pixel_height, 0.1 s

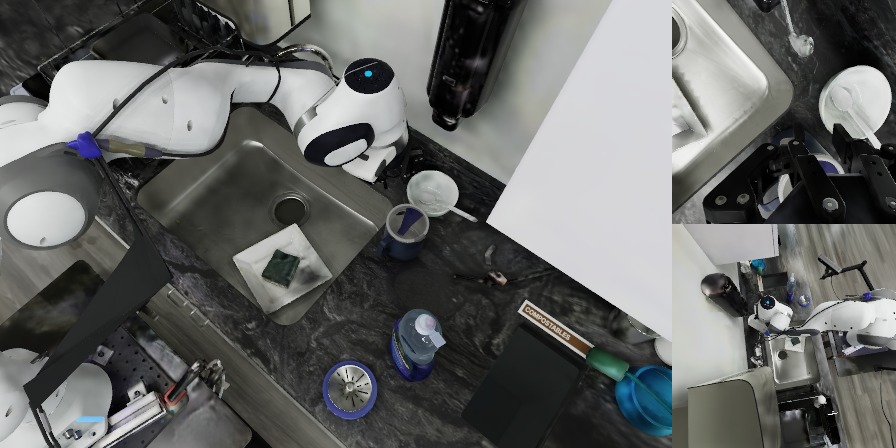R 105 818 532, 20 97 12, 96 -22 17, 34. Camera 955, -2 88 47, 100 2 0

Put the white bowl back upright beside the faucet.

R379177172499500499528
